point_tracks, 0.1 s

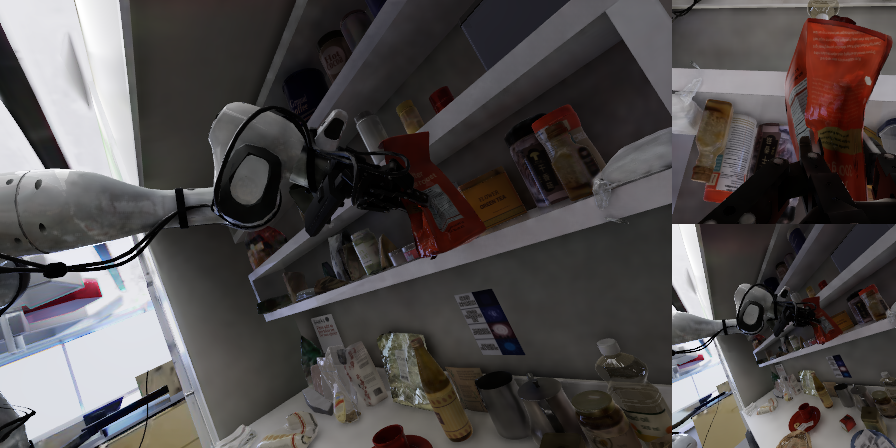R 140 -36 562, 92 34 19, -33 39 86, 28. Camera 543, -41 -90 13
0: (354.0, 177.2, 0.539)
1: (425.7, 196.7, 0.541)
2: (410.5, 209.2, 0.583)

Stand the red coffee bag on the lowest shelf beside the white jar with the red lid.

0: (355.1, 169.5, 0.544)
1: (421.4, 193.0, 0.558)
2: (415.0, 198.7, 0.576)
